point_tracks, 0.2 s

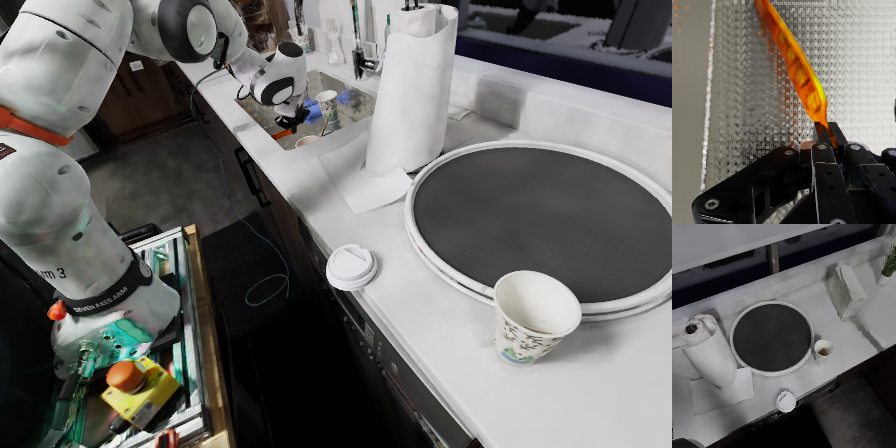R -155 -344 1194, -10 36 93, 86 -44 26, 6. Camera 476, -16 -72 -68
0: (292.5, 106.6, 1.083)
1: (290.2, 130.9, 1.191)
2: (296.6, 128.3, 1.198)

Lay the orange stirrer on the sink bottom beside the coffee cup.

0: (294.3, 114.9, 1.108)
1: (294.6, 140.8, 1.211)
2: (299.4, 138.8, 1.216)
